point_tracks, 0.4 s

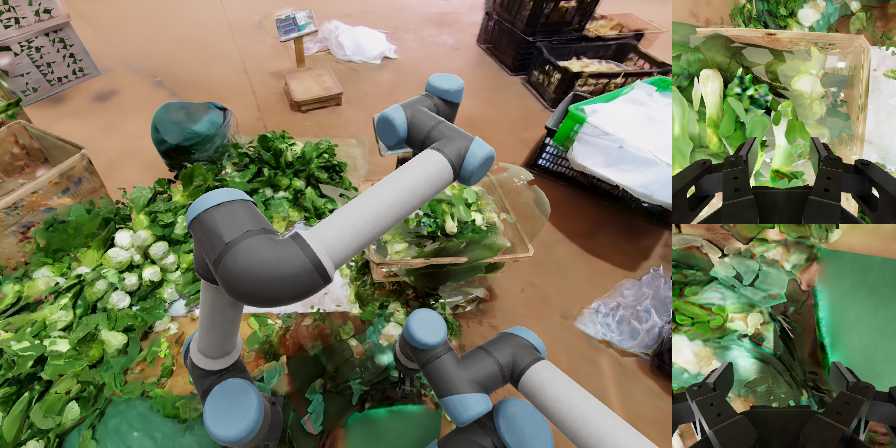R 171 379 806, 1 64 77, -17 76 -63, 85. L 223 -87 845, 1 65 76, -100 6 -4, 47. Camera 987, -1 -64 -77
0: (410.2, 356.2, 0.714)
1: (402.9, 350.5, 0.839)
2: (401.3, 393.4, 0.773)
10: (427.8, 155.3, 0.755)
11: (406.3, 192.4, 0.844)
12: (430.6, 191.0, 0.847)

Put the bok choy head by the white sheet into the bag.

0: (410.3, 356.1, 0.714)
1: (402.9, 350.4, 0.839)
2: (401.3, 393.4, 0.773)
10: (429.7, 148.0, 0.738)
11: (400.4, 187.1, 0.827)
12: (439.4, 184.8, 0.831)
